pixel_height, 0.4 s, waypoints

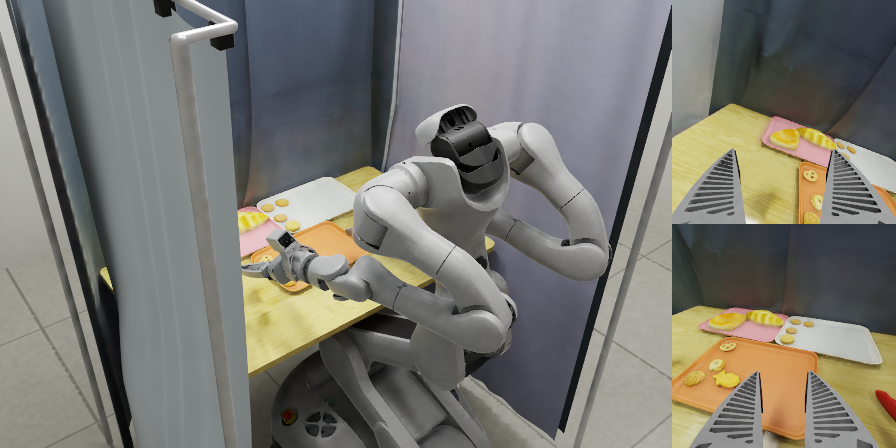R 59 1121 1628, -72 46 51, 57 -2 82, 60. L -196 1051 1411, -61 34 72, 65 -31 69, 119. Camera 1235, 0 56 83, 100 0 0

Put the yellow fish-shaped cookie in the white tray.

R320257053492460488499 L258252184500500500499
